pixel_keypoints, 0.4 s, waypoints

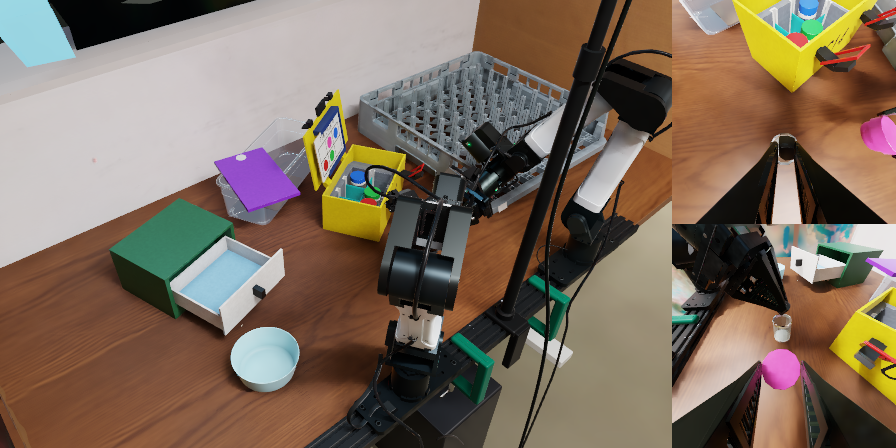R 224 -3 1207, -74 66 -10, -57 -54 62, 37. L 130 42 1154, -28 16 95, 90 -31 31, 15. Camera 881, 0 -75 -66

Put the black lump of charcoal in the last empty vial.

R648442500610502509604494491 L590524509568538505560542509
